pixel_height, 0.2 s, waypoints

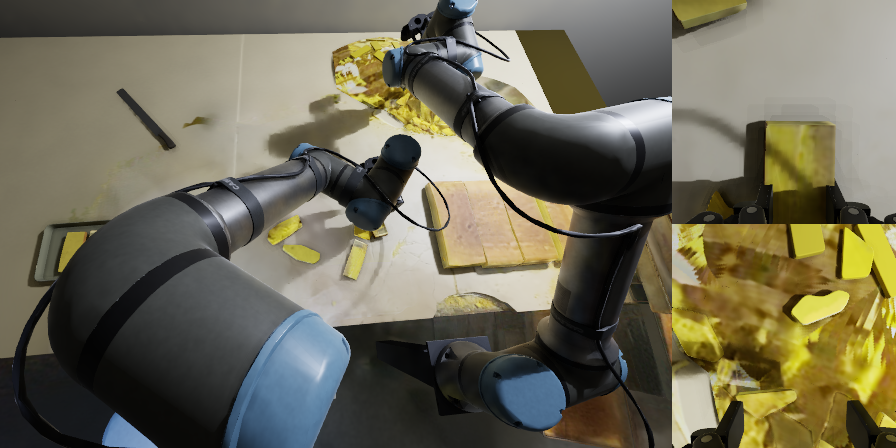R 277 655 755, -1 94 34, 83 -18 52, 70. L 144 746 313, 0 100 -1, 96 1 29, 35. Camera 765, 4 93 36, 100 -4 0

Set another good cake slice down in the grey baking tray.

R408094110499503501501 L375214041501501499465
